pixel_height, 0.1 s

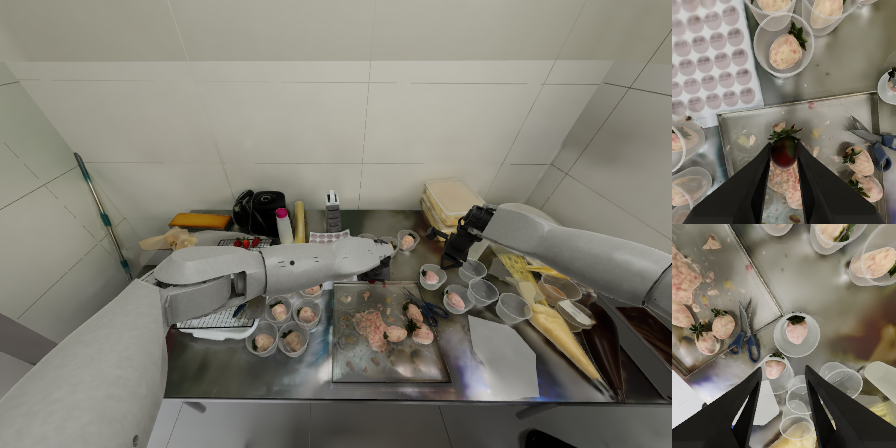R 381 611 520, -15 98 9, 52 0 85, 51. L 127 661 496, 5 94 35, 99 0 -15, 30. Base. Camera 780, 0 64 77, 100 0 0

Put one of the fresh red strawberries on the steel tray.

R445262170500500500501 L377279103502500500499 B500500500
